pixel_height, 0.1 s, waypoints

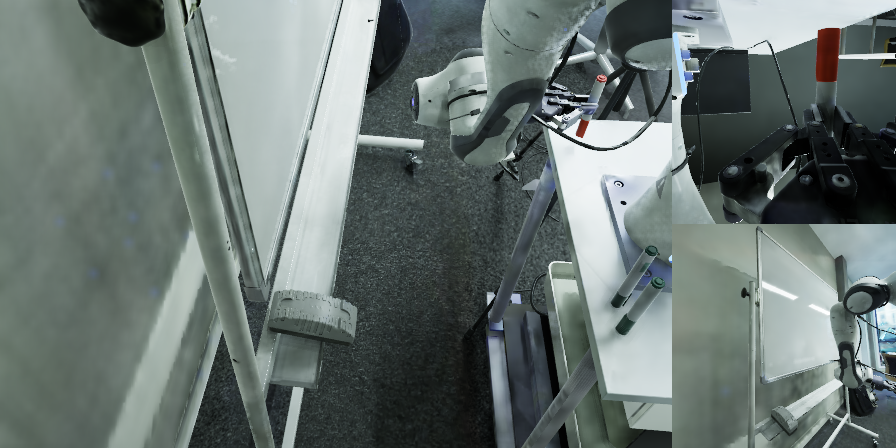R 465 677 872, 97 16 17, -17 -2 98, 17. Camera 846, 0 76 65, 100 0 0

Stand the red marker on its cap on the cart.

R586109158500499500483
